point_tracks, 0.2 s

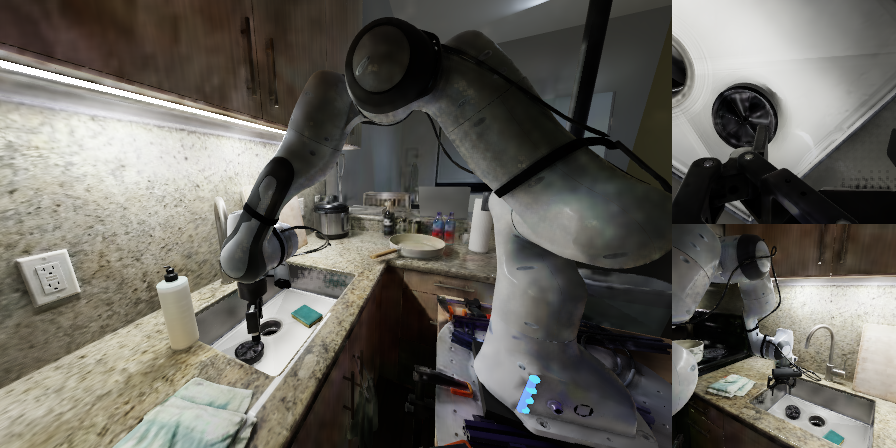R -222 301 607, 3 97 24, 26 23 -94, 85. Camera 429, -2 -97 -24
0: (253.3, 291.7, 0.578)
1: (259.8, 317.4, 0.656)
2: (256.6, 342.9, 0.558)

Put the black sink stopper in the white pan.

0: (249.5, 297.4, 0.594)
1: (255.6, 326.4, 0.652)
2: (253.3, 341.9, 0.592)
